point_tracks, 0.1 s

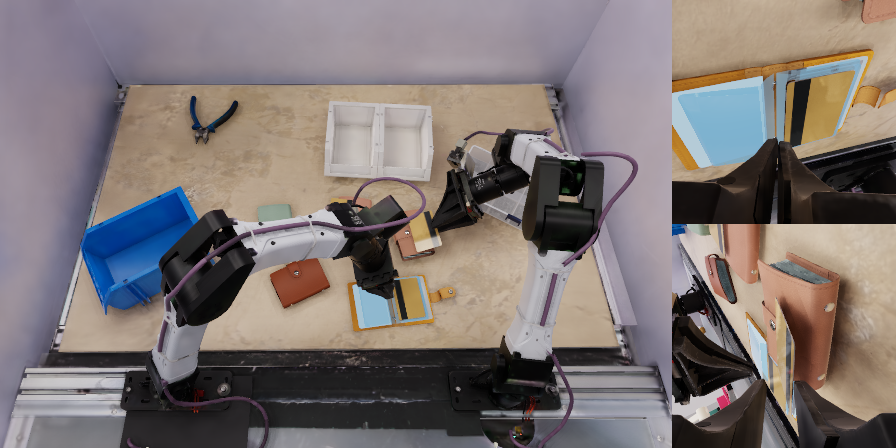R 213 -3 1025, -85 35 40, 51 33 79, 20. L 102 132 969, 35 41 84, 93 -28 -25, 0. Camera 959, 0 -48 -88
0: (493.1, 201.4, 0.977)
1: (434.1, 219.4, 1.009)
2: (440.7, 225.8, 1.041)
10: (369.7, 270.5, 0.868)
11: (392.1, 289.1, 0.967)
12: (382.5, 291.5, 0.972)

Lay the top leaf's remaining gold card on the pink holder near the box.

0: (489.2, 203.4, 0.973)
1: (432.1, 224.6, 1.017)
2: (441.2, 230.4, 1.047)
10: (369.5, 270.5, 0.868)
11: (391.9, 289.1, 0.967)
12: (382.3, 291.6, 0.972)
